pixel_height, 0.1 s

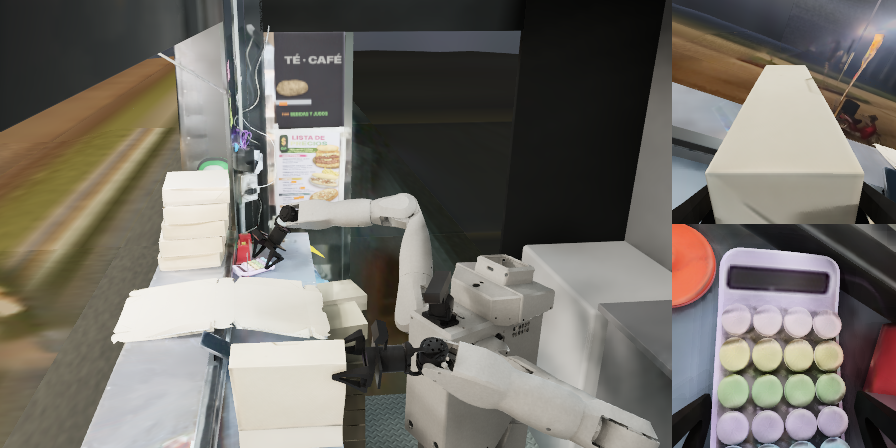R -289 948 2183, -54 81 -23, -59 -17 79, 89. L 0 722 1126, -100 0 -9, -9 -34 94, 71. Base. Head -52 9. Camera 980, 0 34 94, 100 0 0

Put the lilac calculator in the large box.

R261262027491500494501 L336362258500500500501 B500500500 E500500
